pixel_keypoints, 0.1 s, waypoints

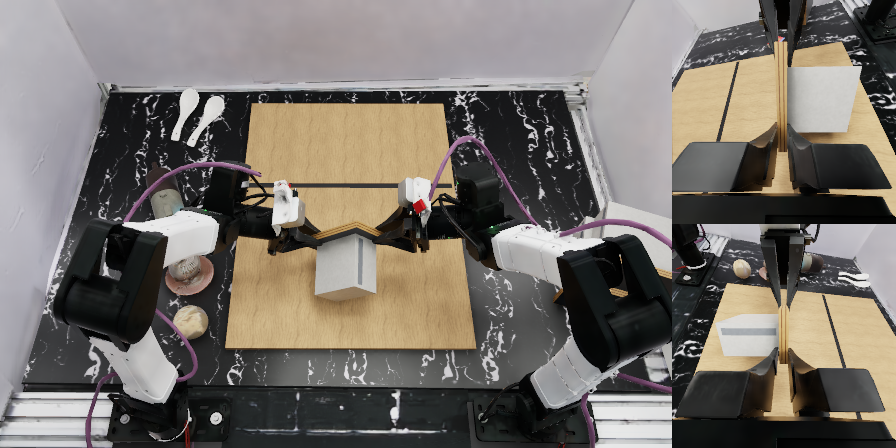R 77 17 964, -97 6 23, 4 -92 38, 13. L -36 25 993, 96 13 24, -3 92 -38, 13. Camera 953, 0 -51 -86

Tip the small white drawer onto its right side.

R609508501541525500541504498 L416509500480531502481515497
